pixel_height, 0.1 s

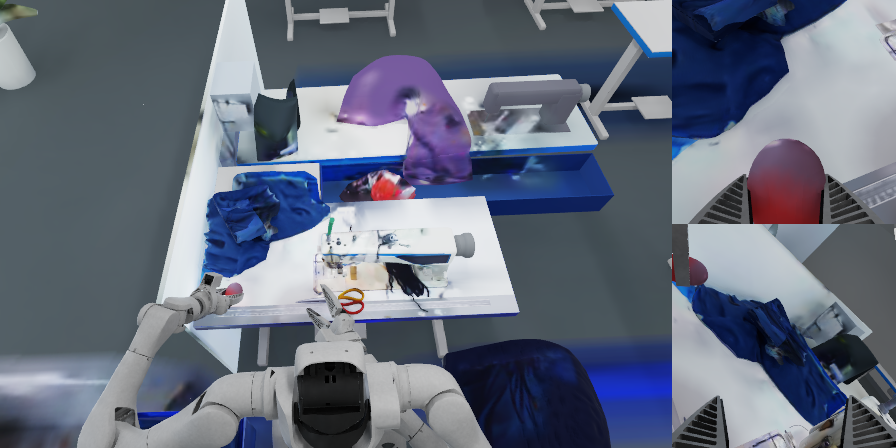R -89 1215 487, -51 26 82, 48 -71 52, 92. L -390 1291 541, 19 84 51, 95 -3 -32, 54. Camera 1415, -2 84 54, 100 2 0

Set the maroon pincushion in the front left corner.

R317299200500500500501 L226296106492491502459
